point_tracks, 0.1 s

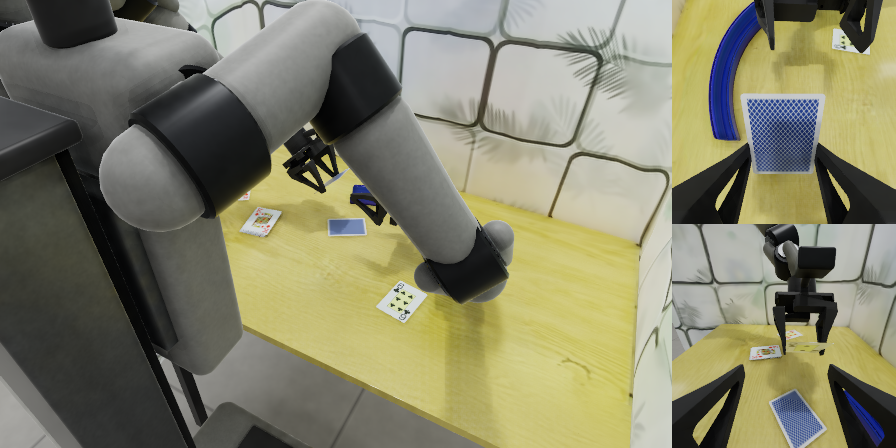R 58 -73 901, -88 -29 37, 47 -56 68, 79. L -17 -94 980, 60 77 19, -47 54 -70, 60. Camera 644, 0 -78 -63
0: (421.6, 204.0, 0.857)
1: (353.9, 200.5, 0.867)
2: (374.8, 175.6, 0.934)
10: (294.1, 136.7, 0.957)
11: (319.0, 190.2, 0.953)
12: (336.6, 172.8, 1.008)

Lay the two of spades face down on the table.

0: (422.4, 205.7, 0.856)
1: (354.5, 201.2, 0.866)
2: (376.3, 176.5, 0.935)
10: (294.0, 128.7, 0.960)
11: (309.4, 185.2, 0.981)
12: (325.7, 169.7, 1.031)
